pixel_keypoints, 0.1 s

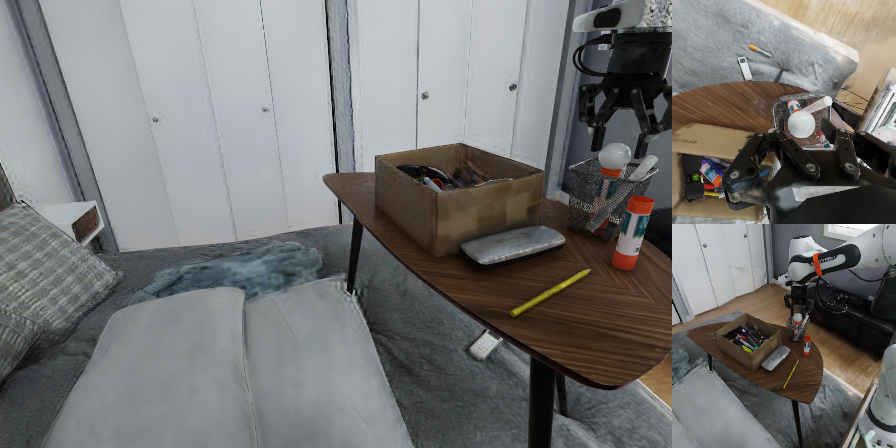R 443 -117 630, 5 92 40, 52 31 -80, 60. Camera 319, -5 -91 -42

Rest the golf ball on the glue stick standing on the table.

R798276503754390504803404511
